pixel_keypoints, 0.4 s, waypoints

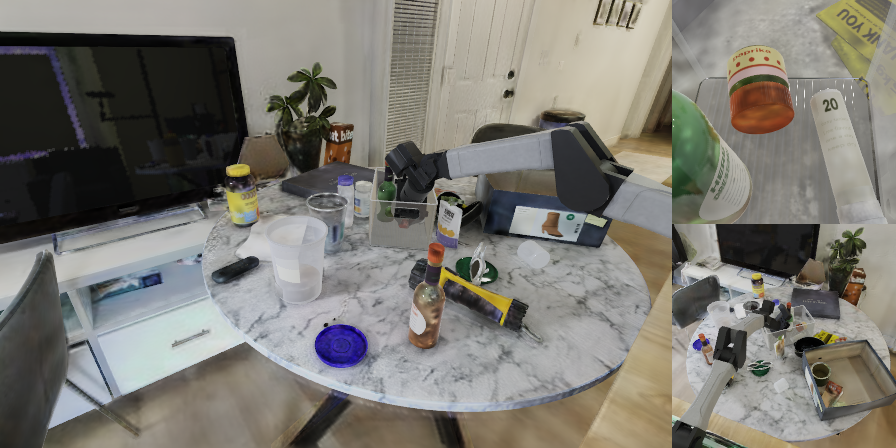R 181 -3 895, 2 24 97, 99 11 -5, 20. Camera 433, 0 -89 -46

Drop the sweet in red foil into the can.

R577434446558450455571454457
